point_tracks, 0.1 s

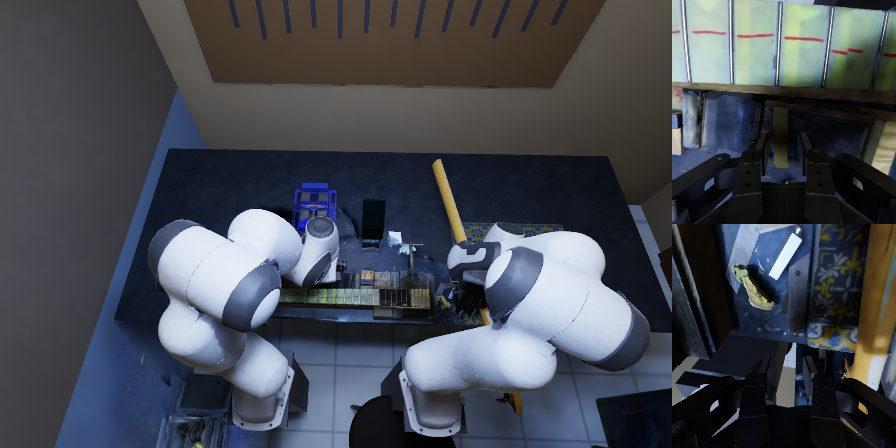R 399 268 1152, -14 79 60, 99 8 13, 29. L -31 164 1215, 2 48 88, -100 4 0, 27. Camera 1213, -1 -49 -87
0: (480.1, 284.2, 1.080)
1: (458.1, 310.8, 1.149)
2: (473.2, 311.6, 1.155)
10: (324.6, 259.9, 1.109)
11: (319.1, 274.7, 1.215)
12: (333.5, 274.1, 1.215)

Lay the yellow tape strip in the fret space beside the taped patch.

0: (480.1, 284.2, 1.080)
1: (458.2, 310.8, 1.149)
2: (473.1, 311.6, 1.155)
10: (325.9, 261.8, 1.124)
11: (320.0, 276.7, 1.228)
12: (334.4, 276.2, 1.229)
